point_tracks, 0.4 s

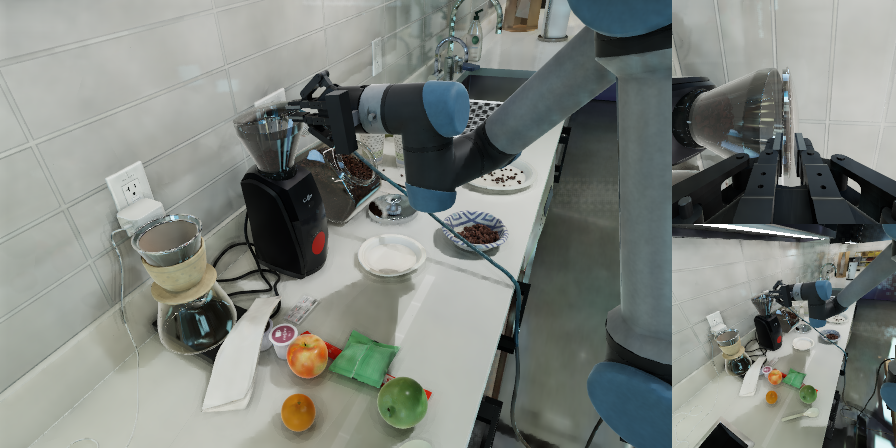R -68 -202 779, -80 -14 58, -19 -87 -46, 10. Camera 619, -7 -83 -55
0: (353.0, 109.9, 0.709)
1: (299.7, 119.2, 0.786)
2: (295.8, 102.3, 0.772)

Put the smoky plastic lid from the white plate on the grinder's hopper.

0: (351.2, 106.0, 0.706)
1: (300.2, 123.0, 0.789)
2: (293.5, 98.5, 0.770)
